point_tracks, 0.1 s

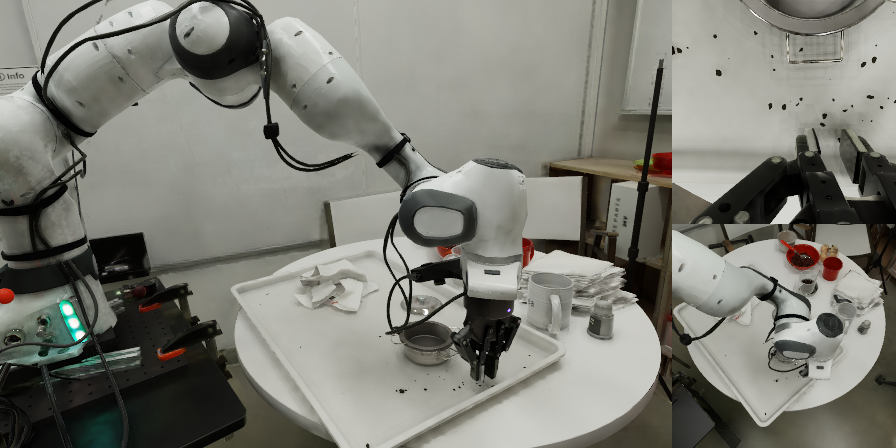R 242 242 682, 4 96 27, 89 -16 43, 23. Camera 485, -7 -95 -29
0: (488.6, 305.5, 0.649)
1: (474.4, 376.4, 0.673)
2: (493.8, 368.1, 0.691)

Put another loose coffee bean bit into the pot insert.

0: (494.7, 315.4, 0.652)
1: (481.9, 384.8, 0.678)
2: (500.6, 375.5, 0.697)
